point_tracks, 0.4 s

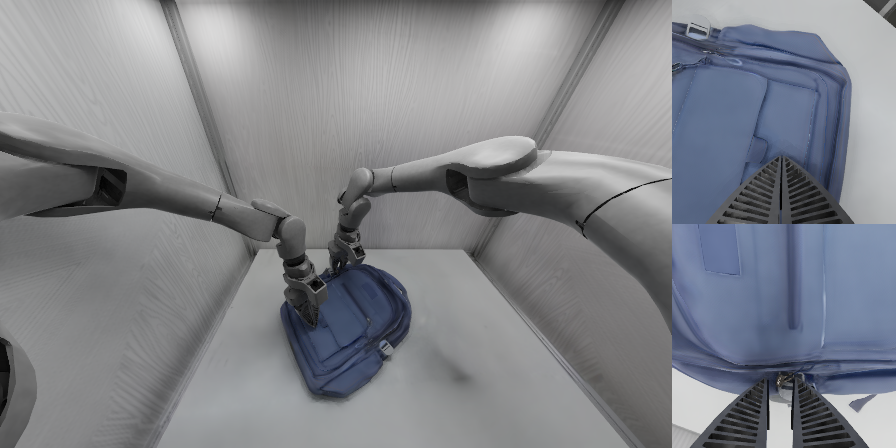R 7 179 765, -14 71 69, -86 26 -44, 25. L -73 312 596, 14 90 41, -71 38 -59, 0. Base. Camera 675, 0 -84 -55
0: (342.5, 249.7, 0.682)
1: (342.4, 265.9, 0.775)
2: (332.9, 269.9, 0.755)
10: (305.2, 294.1, 0.547)
11: (310.6, 324.7, 0.590)
12: (315.6, 320.3, 0.602)
base: (0.000, 0.000, 0.000)

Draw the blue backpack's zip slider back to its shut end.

0: (342.4, 250.4, 0.685)
1: (342.3, 266.5, 0.778)
2: (332.9, 270.4, 0.758)
10: (304.4, 295.3, 0.550)
11: (309.8, 325.7, 0.592)
12: (314.7, 321.4, 0.604)
